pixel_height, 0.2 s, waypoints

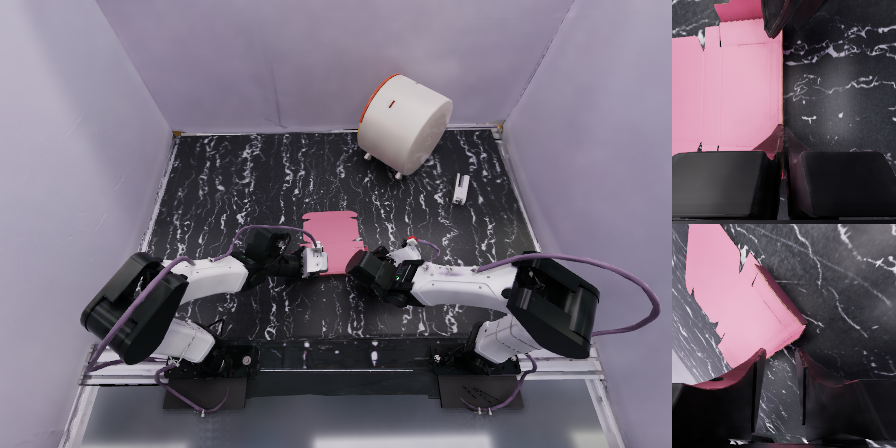R 61 815 338, -10 76 64, 60 56 -57, 34. L -56 826 336, 81 57 12, 5 14 -99, 1. Camera 856, 0 86 51, 100 0 0

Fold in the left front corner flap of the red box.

R363273035502501498501 L316275030499501500499
